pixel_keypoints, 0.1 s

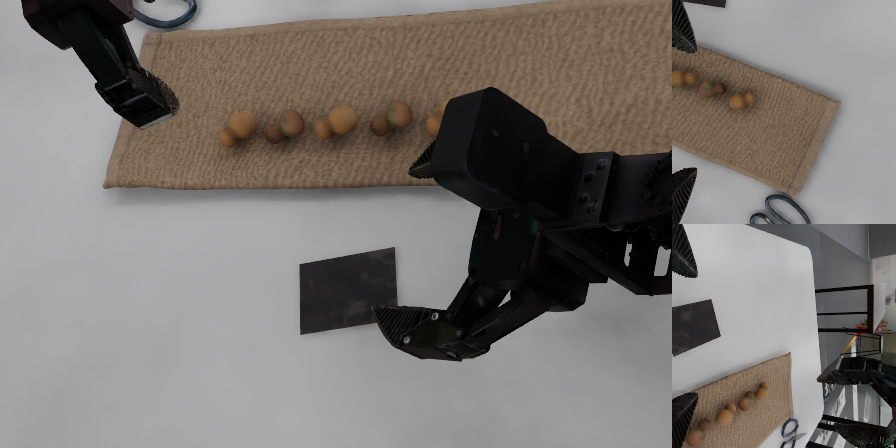R 29 12 714, -64 4 77, 27 -92 28, 95. L -123 -127 802, 35 26 90, -23 -90 36, 95. Camera 710, -39 -38 -84

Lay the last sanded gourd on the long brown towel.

done
